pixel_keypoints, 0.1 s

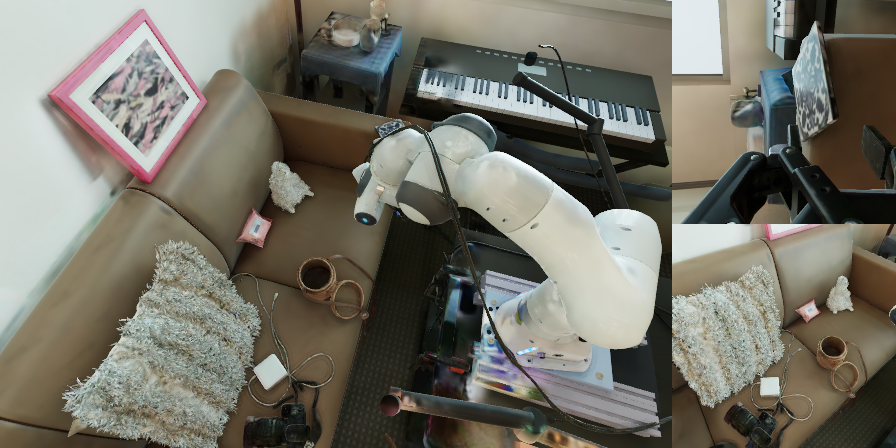R 180 -259 1283, 27 -72 64, -3 66 75, 50. Camera 1199, 0 -52 -85

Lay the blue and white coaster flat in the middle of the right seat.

R541422507548380508546399502
